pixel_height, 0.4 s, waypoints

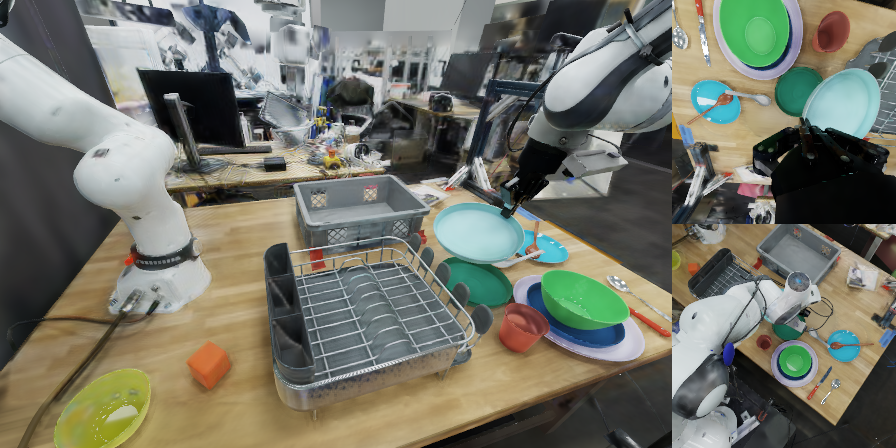R 404 307 539, -8 99 9, -91 -4 -41, 3. Camera 528, 1 54 84, 100 -2 0

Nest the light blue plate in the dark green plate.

R518237142480516518498
